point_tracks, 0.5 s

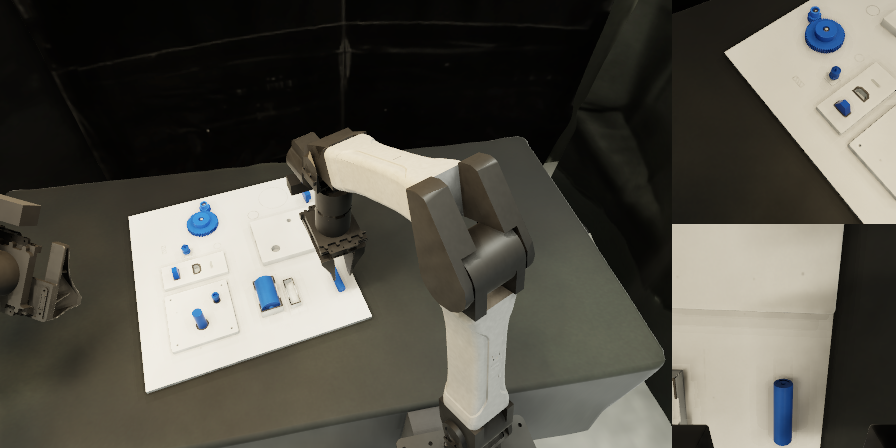R 10 84 780, -2 58 82, 92 -30 24, 27. L -412 102 653, 19 -2 98, 95 24 -18, 74. Camera 716, 0 -64 -77
0: (344.0, 233.4, 0.683)
1: (329.0, 276.7, 0.775)
2: (353.8, 268.0, 0.786)
10: (-30.3, 312.0, 0.535)
11: (79.2, 303.6, 0.644)
12: (24.9, 285.9, 0.661)

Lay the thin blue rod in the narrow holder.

0: (340.8, 241.6, 0.719)
1: (325.7, 280.7, 0.812)
2: (349.5, 272.6, 0.823)
